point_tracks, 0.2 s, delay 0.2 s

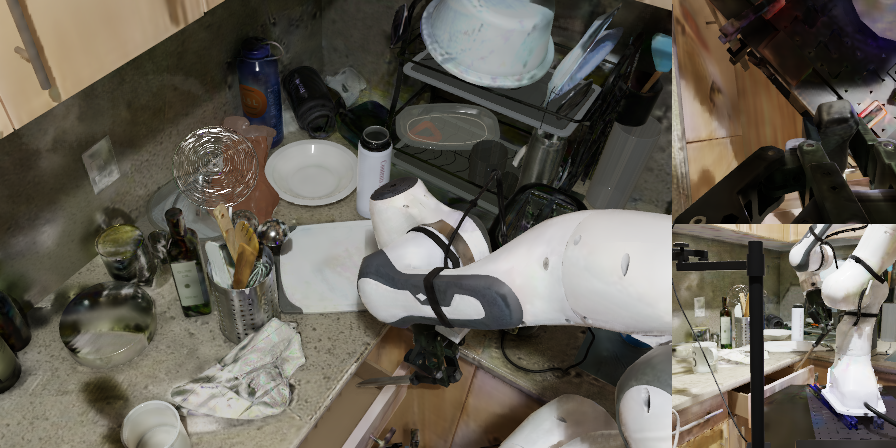R 179 238 1010, 30 84 45, -67 53 -53, 26. Camera 1206, 0 -68 -73
0: (430.3, 314.8, 0.955)
1: (455.9, 363.6, 1.022)
2: (439.4, 382.3, 0.998)

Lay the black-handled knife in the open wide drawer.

0: (419.2, 333.5, 1.013)
1: (425.3, 383.7, 1.081)
2: (418.3, 390.6, 1.069)
